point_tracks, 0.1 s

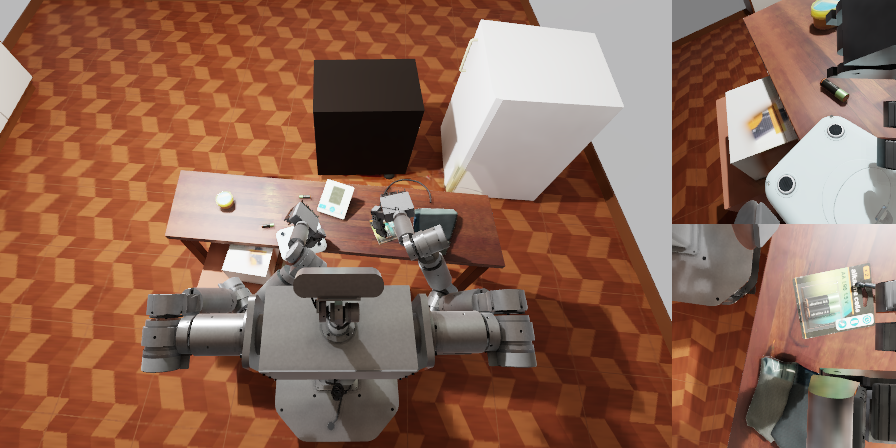R 189 -3 1238, 0 67 74, -46 66 -60, 85, tips -59 -46 148, -85 -142 146, -61 -163 144, -6 -90 64. L -154 41 1278, -53 68 50, -24 -69 68, 91, tips -59 64 141, -79 165 130, -58 193 128, -11 105 32. Camera 1247, 0 -46 -89
0: (393.4, 198.5, 1.149)
1: (394.7, 213.7, 1.269)
2: (383.7, 233.2, 1.206)
3: (-0.059, -0.046, 0.148)
4: (-0.085, -0.142, 0.146)
5: (-0.061, -0.163, 0.144)
6: (-0.006, -0.090, 0.064)
10: (310.0, 212.2, 1.218)
11: (291.6, 224.8, 1.316)
12: (296.4, 246.4, 1.240)
13: (-0.059, 0.064, 0.141)
14: (-0.079, 0.165, 0.130)
15: (-0.058, 0.193, 0.128)
16: (-0.011, 0.105, 0.032)

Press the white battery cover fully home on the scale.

0: (392.8, 200.7, 1.162)
1: (394.3, 215.3, 1.283)
2: (383.1, 235.3, 1.218)
4: (-0.084, -0.142, 0.146)
5: (-0.061, -0.162, 0.144)
6: (-0.005, -0.090, 0.065)
10: (310.0, 212.3, 1.218)
11: (291.6, 224.7, 1.317)
12: (296.5, 246.6, 1.240)
13: (-0.059, 0.065, 0.140)
14: (-0.078, 0.164, 0.130)
